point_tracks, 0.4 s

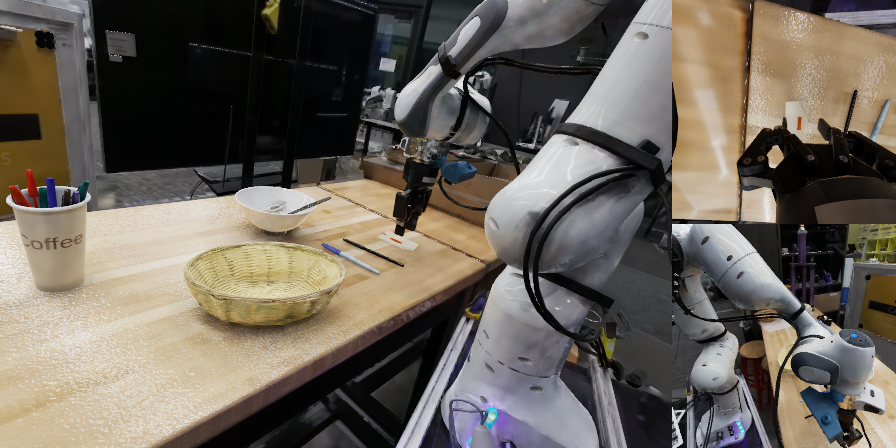R 161 13 886, -19 92 35, -58 18 -79, 60. Camera 350, 16 -92 -37
0: (418.9, 180.1, 0.845)
1: (412.4, 226.3, 0.918)
2: (397.5, 232.9, 0.854)

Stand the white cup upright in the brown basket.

0: (384.0, 135.6, 0.802)
1: (389.9, 194.0, 0.837)
2: (365.0, 190.8, 0.783)
